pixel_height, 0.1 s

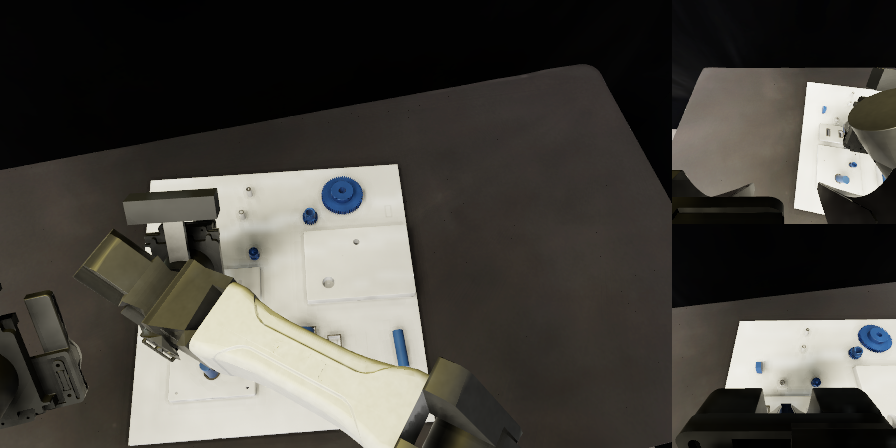R -170 676 274, -6 65 76, 100 0 7, 10. L -292 544 121, -19 70 69, 97 2 25, 74. Camera 754, 0 89 45, 100 1 0

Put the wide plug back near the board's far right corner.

R213260105499500500490 L035367210500500500500
